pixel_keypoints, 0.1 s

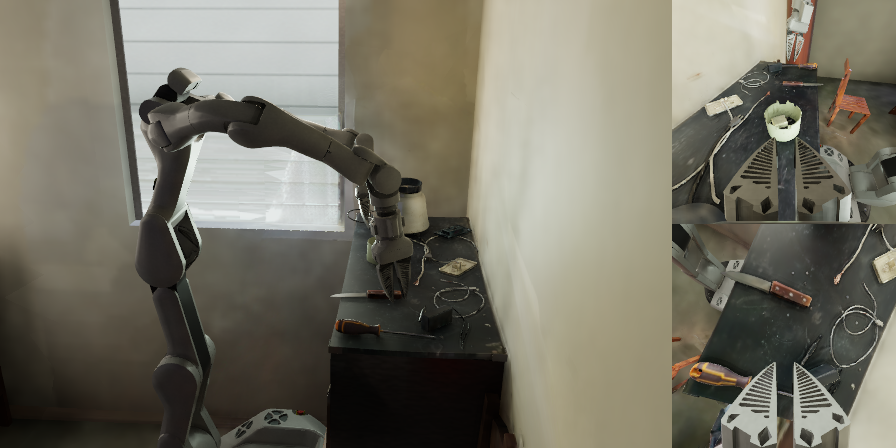R 161 185 1618, 15 90 40, 94 -26 23, 27. L 134 0 2110, 10 86 -50, -99 4 -12, 31. Camera 814, 0 -94 -34

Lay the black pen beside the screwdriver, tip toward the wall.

R561547508558609511578602506 L534457500530501500547500500
